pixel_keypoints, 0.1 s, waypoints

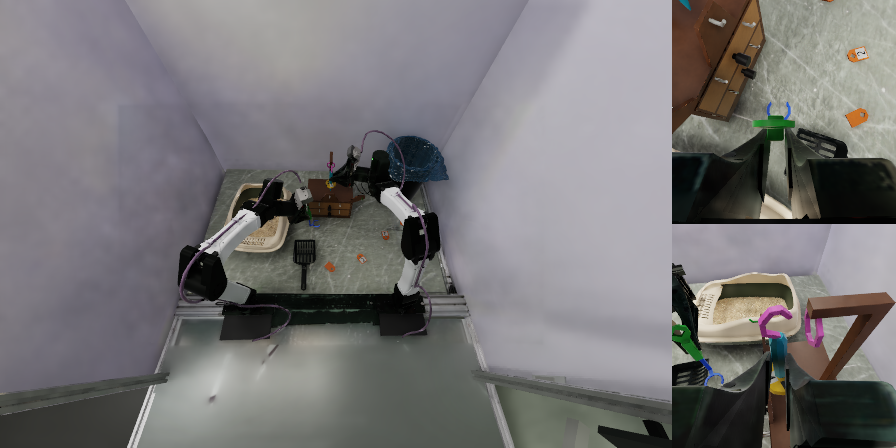R -13 -191 886, -98 -15 10, 18 -87 46, 14. L -116 -35 893, 78 1 63, 36 82 -46, 13. Camera 957, 4 -50 -86

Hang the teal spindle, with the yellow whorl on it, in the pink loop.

R525438518496435523497431516 L444485500473490504472485497
